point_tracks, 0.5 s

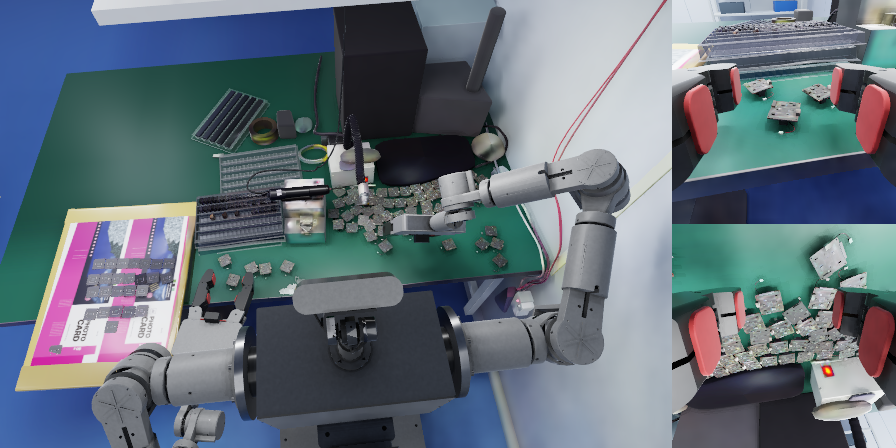R 231 24 1367, -12 9 99, -99 -3 -12, 106. L -344 173 1323, 8 -72 69, 99 10 -1, 106. Camera 1284, -2 -50 -87
0: (416.5, 228.4, 1.248)
1: (423.5, 231.8, 1.374)
2: (386.8, 230.6, 1.360)
10: (219.3, 309.2, 1.240)
11: (249.0, 279.4, 1.323)
12: (210.4, 275.3, 1.324)

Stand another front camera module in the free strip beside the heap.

0: (392.9, 241.5, 1.200)
1: (391.8, 250.5, 1.330)
2: (356.7, 243.0, 1.289)
